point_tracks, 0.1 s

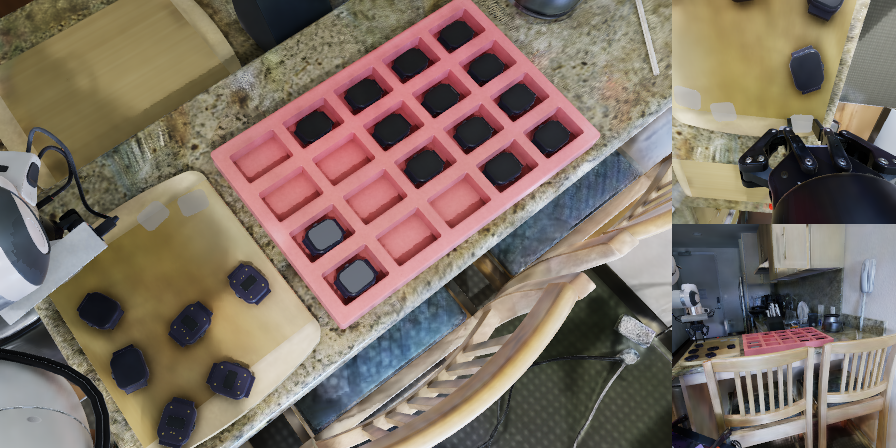R -391 62 847, -1 35 94, -73 64 -24, 42. Camera 848, 0 -35 -94
0: (23.2, 239.7, 0.735)
1: (82.2, 252.7, 0.855)
2: (45.8, 281.1, 0.840)

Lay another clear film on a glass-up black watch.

0: (12.8, 240.1, 0.704)
1: (73.6, 260.4, 0.821)
2: (39.4, 277.3, 0.812)
